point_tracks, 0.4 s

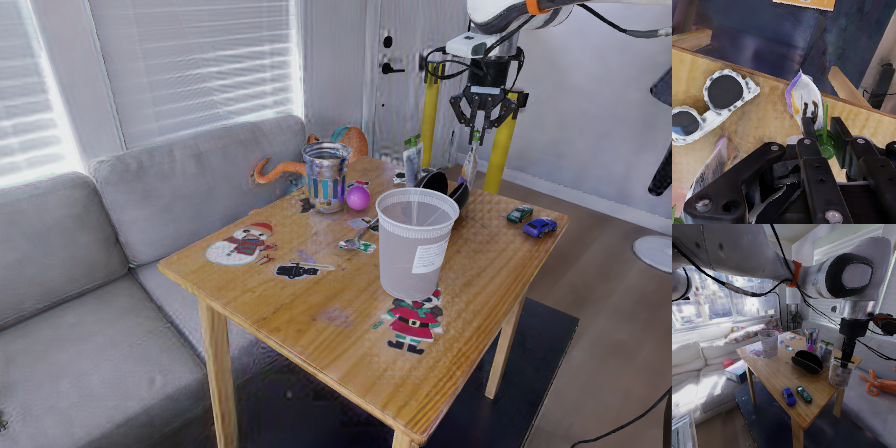R 299 -182 924, -1 86 52, 94 18 -29, 18. Camera 433, 1 -86 -52
0: (486.8, 80.5, 0.862)
1: (467.3, 137.2, 0.930)
2: (485.5, 139.5, 0.919)

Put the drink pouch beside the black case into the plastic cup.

0: (497.7, 16.6, 0.797)
1: (480.6, 83.1, 0.862)
2: (491.1, 84.0, 0.856)
